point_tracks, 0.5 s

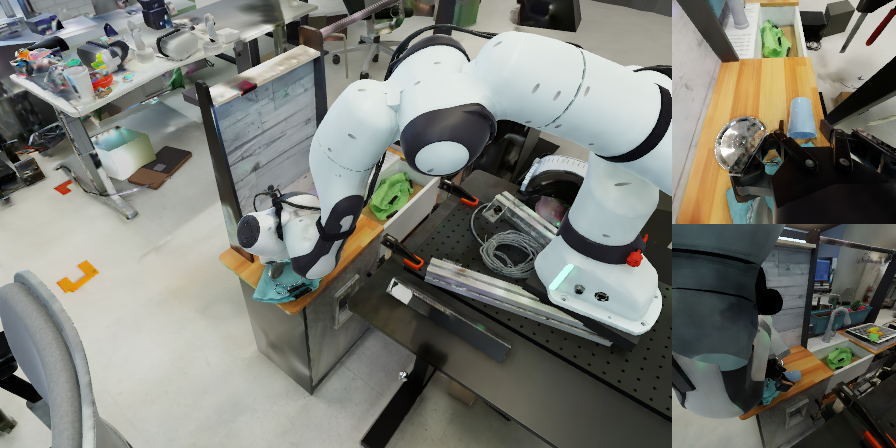R -26 76 1158, 44 18 88, 75 46 -47, 63. Camera 898, 0 -71 -70
0: (304.0, 246.2, 1.053)
1: (315.3, 244.6, 1.178)
2: (337.9, 259.7, 1.139)

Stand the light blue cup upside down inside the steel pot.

0: (305.4, 245.6, 1.058)
1: (317.2, 244.1, 1.182)
2: (339.5, 259.3, 1.142)
